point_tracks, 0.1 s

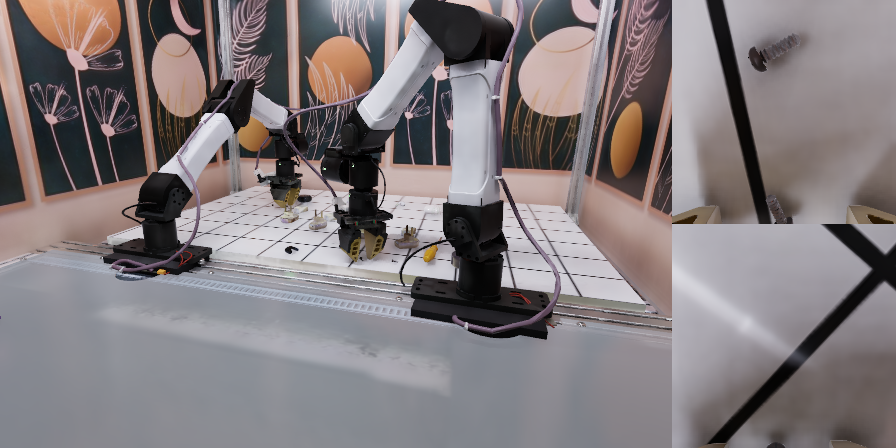R 53 63 798, 0 96 28, 93 -10 35, 27. L -154 -65 1231, 1 96 28, 44 -25 86, 32. Camera 295, 0 -96 -28
0: (363.2, 197.0, 0.765)
1: (351.4, 256.5, 0.790)
2: (372.6, 253.5, 0.807)
10: (285.0, 164.7, 1.197)
11: (291.2, 201.5, 1.253)
12: (281.9, 204.9, 1.208)

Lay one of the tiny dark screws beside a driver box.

0: (363.3, 197.0, 0.765)
1: (352.3, 256.4, 0.791)
2: (372.0, 253.5, 0.806)
10: (285.0, 164.7, 1.197)
11: (290.7, 201.7, 1.251)
12: (282.3, 204.8, 1.210)
